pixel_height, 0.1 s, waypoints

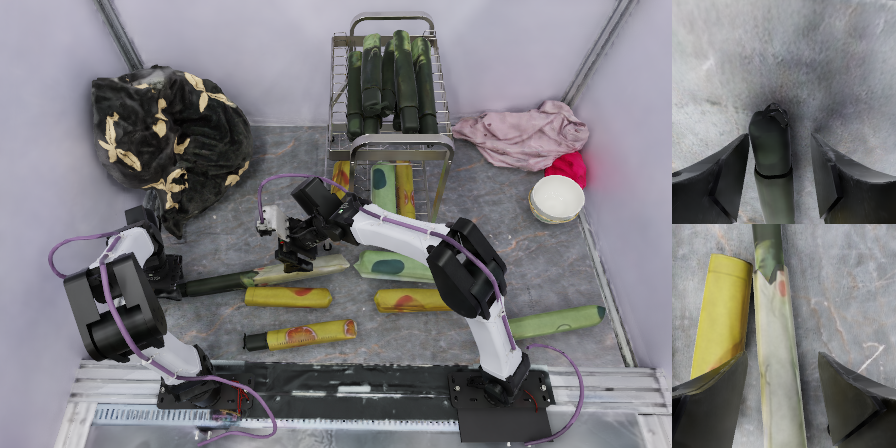R -133 871 435, -76 65 -8, -9 2 100, 58. L -404 942 391, -24 97 -3, -9 1 100, 50. Camera 962, -2 86 51, 100 2 0

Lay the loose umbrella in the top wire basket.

R286257092500500499501 L180288020500499500501
